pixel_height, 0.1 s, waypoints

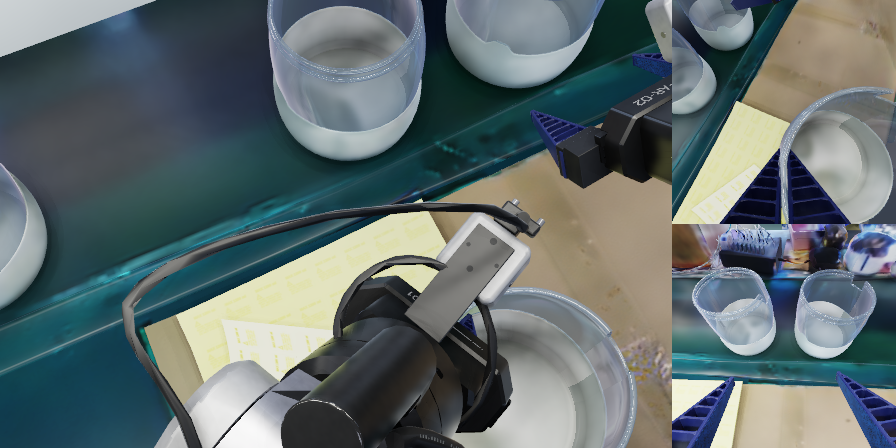R 209 545 337, -42 59 69, 86 0 51, 103. L 95 573 152, 43 74 51, 77 0 -64, 7. Camera 774, 0 93 37, 100 0 0

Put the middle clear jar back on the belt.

L420295200500492501493
